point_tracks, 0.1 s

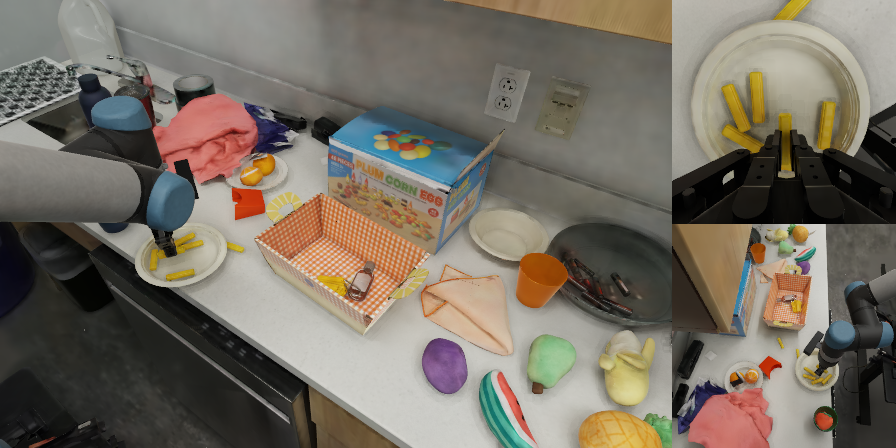R -324 43 874, 0 73 68, 39 63 -67, 8. Camera 672, 0 -74 -68
0: (151.5, 199.0, 0.791)
1: (168.1, 241.7, 0.883)
2: (170.0, 251.2, 0.864)

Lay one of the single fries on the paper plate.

0: (153.9, 207.0, 0.801)
1: (170.1, 250.0, 0.889)
2: (171.5, 256.9, 0.876)
